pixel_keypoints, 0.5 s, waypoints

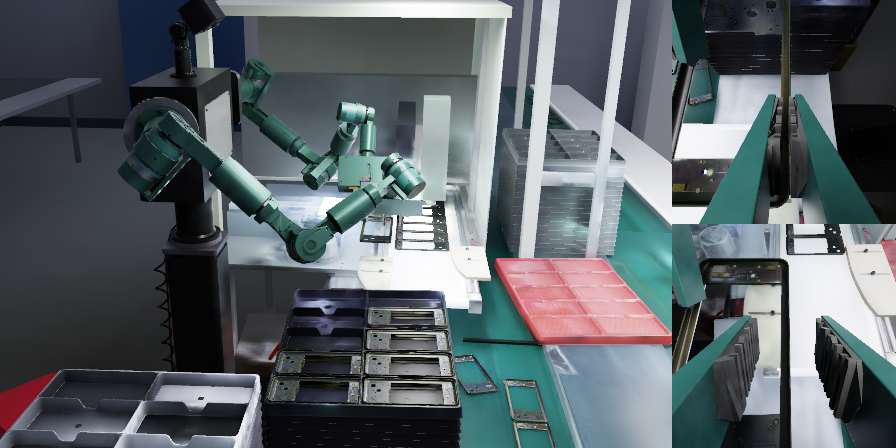R 144 -11 1849, 7 41 91, 99 4 -10, 32. L 75 -21 1904, -6 94 -33, -99 -3 10, 5. Camera 961, 0 -94 -34

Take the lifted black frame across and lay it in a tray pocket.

R555471504551500503559501505 L530426500524488500531488500
